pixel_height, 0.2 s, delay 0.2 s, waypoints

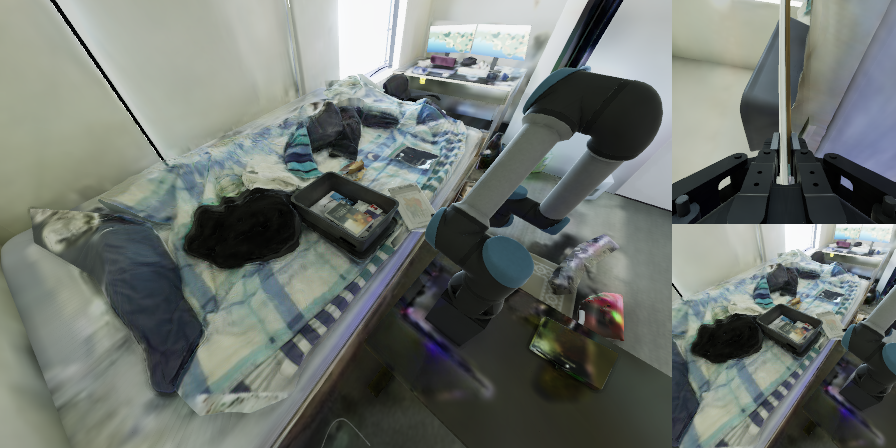R 379 714 638, -100 -9 -2, -9 98 15, 8. Camera 769, -3 76 65, 100 4 0

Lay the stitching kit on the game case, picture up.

R441207105500500500492
